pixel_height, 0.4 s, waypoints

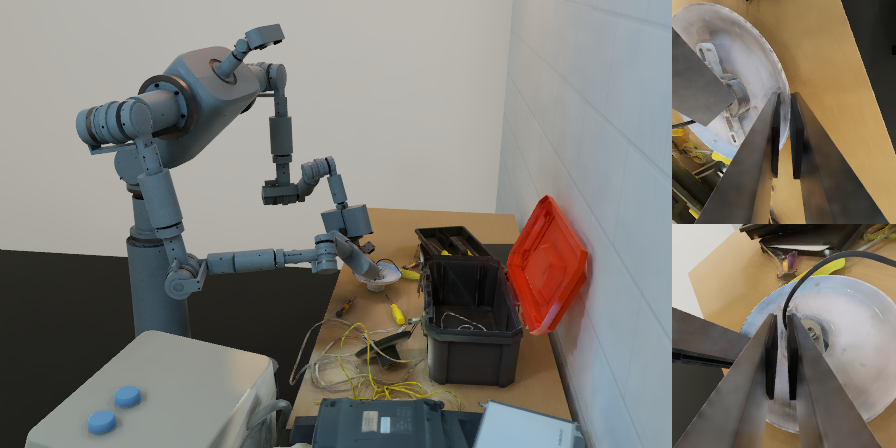R 102 806 1850, 43 55 72, 63 39 -67, 7. L 66 821 1896, 27 94 -20, -73 33 59, 7. Camera 878, 0 34 94, 100 0 0

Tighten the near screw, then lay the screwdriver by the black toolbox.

R368263090500500500507 L358265055501501501493
